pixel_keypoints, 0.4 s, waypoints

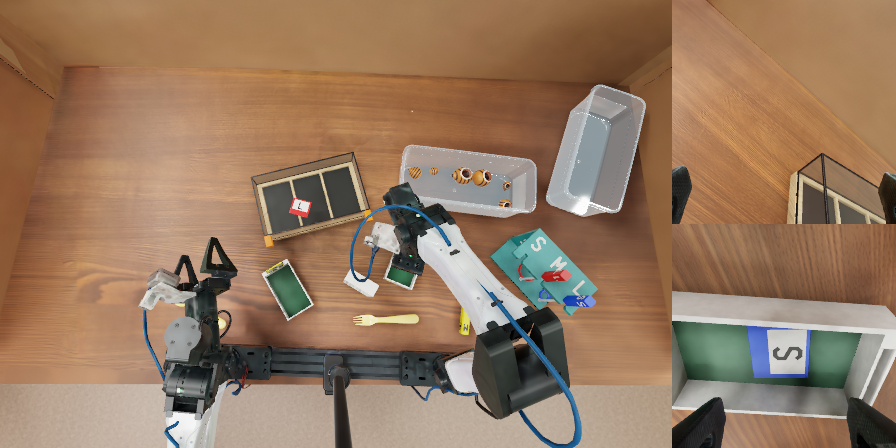R 175 69 803, 14 26 95, 32 -92 21, 57. L -277 59 688, -22 -90 38, 77 -40 -50, 94. Camera 862, 0 -20 -98

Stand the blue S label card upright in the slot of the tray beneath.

R571537565565574556574526555 L367633500380528500348558500
